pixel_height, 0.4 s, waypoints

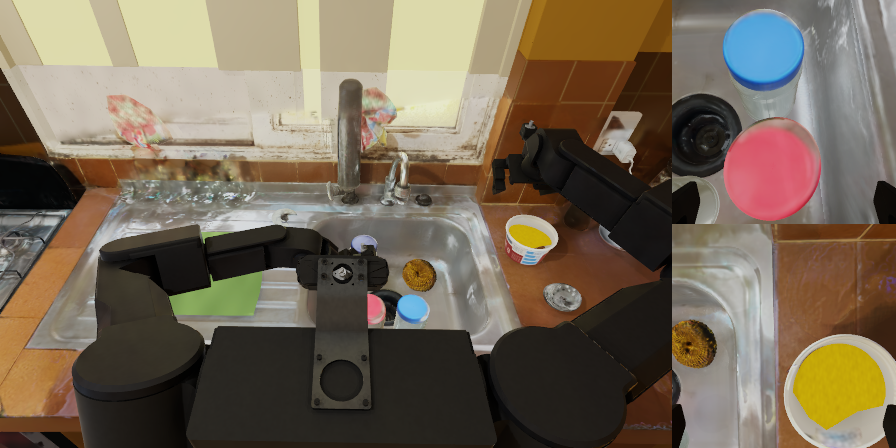R 403 570 711, 2 92 38, 100 -1 -3, 99. L 58 718 537, 66 75 -8, -9 -3 -100, 88. Camera 907, 0 69 73, 100 -1 0

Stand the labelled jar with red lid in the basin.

R519190338500500500501 L355284244502501496501
